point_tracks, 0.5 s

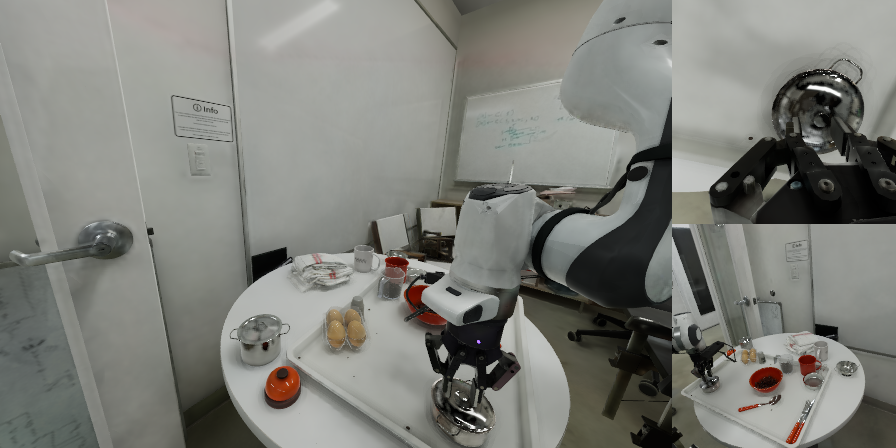R 211 284 392, -3 97 23, 94 11 -34, 32. Camera 436, 2 -97 -24
0: (473.2, 330.5, 0.365)
1: (444.4, 386.8, 0.401)
2: (478.5, 397.7, 0.384)

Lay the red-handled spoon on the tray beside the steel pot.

0: (489.7, 281.6, 0.435)
1: (464.9, 334.7, 0.468)
2: (493.2, 338.1, 0.460)
